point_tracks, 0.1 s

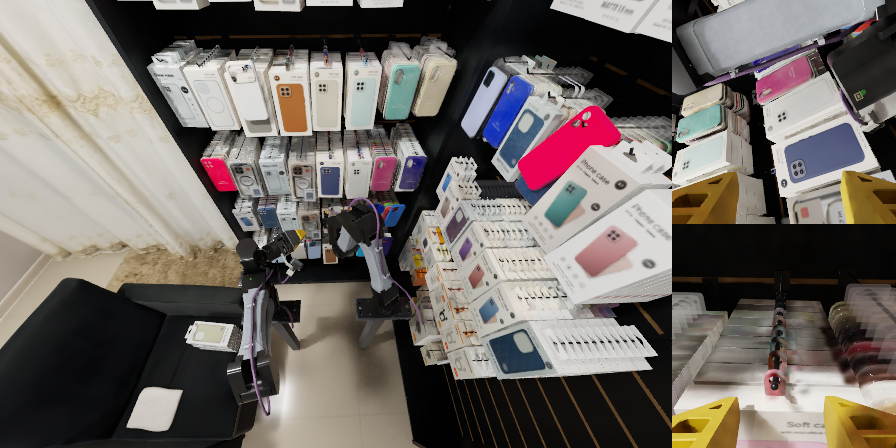R -11 -62 1058, -4 -72 70, 100 -5 1, 38. L -117 40 764, 84 -45 31, -21 26 94, 48. Camera 1181, 2 -61 -80
0: (334.7, 229.6, 0.975)
1: (327.6, 211.2, 1.058)
2: (339.8, 210.6, 1.059)
10: (268.9, 253.0, 0.726)
11: (301.0, 237.6, 0.796)
12: (302.4, 233.5, 0.732)

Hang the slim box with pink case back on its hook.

0: (335.0, 236.7, 0.935)
1: (328.0, 216.0, 1.015)
2: (340.9, 215.9, 1.016)
